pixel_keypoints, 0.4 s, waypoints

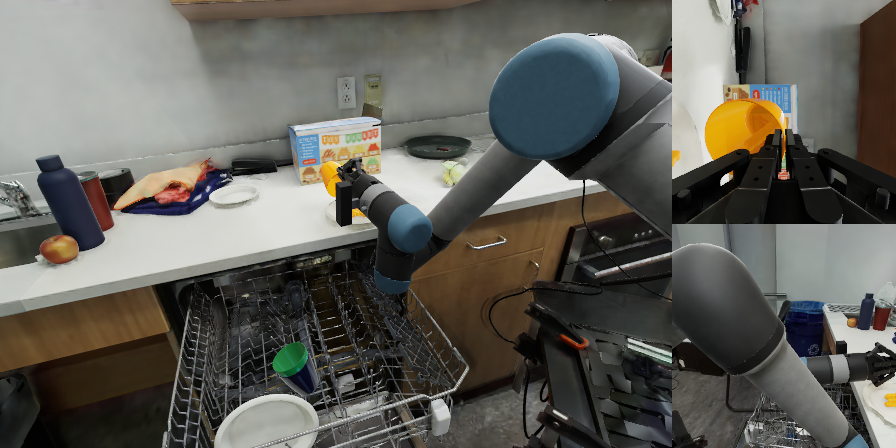R 17 -124 800, -41 -48 78, -2 -85 -53, 3. Camera 366, -7 -89 -45

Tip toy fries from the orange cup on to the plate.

R538389450515392471515381480
